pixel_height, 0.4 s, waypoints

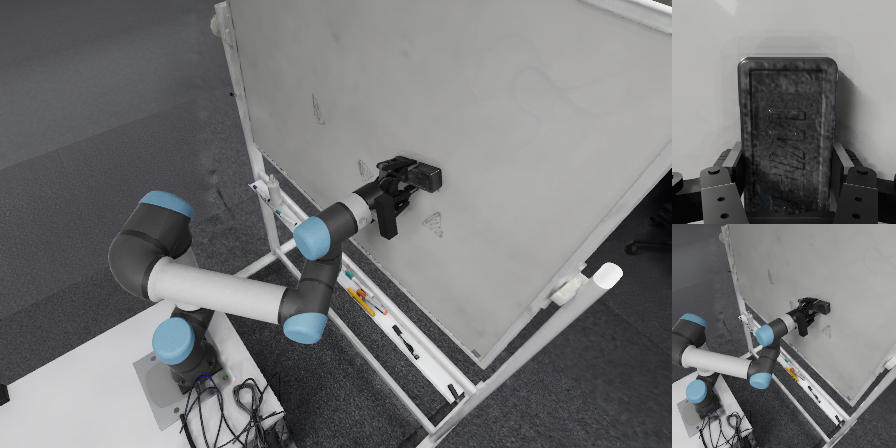R 170 626 619, 77 2 63, 20 94 -28, 46. Camera 1300, 0 79 61, 100 0 0

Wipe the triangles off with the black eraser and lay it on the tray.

R431215608500500501460
